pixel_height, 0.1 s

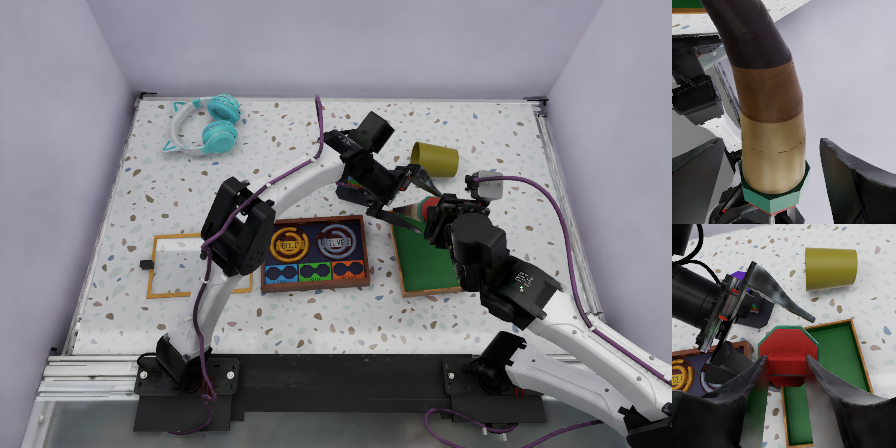R 203 725 425, -6 30 95, 98 19 1, 30. L 190 788 459, 78 54 -31, 54 -35 76, 76. Camera 964, 1 88 48, 100 -1 0

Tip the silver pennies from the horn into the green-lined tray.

R440211238500500500470 L427211177500500498502
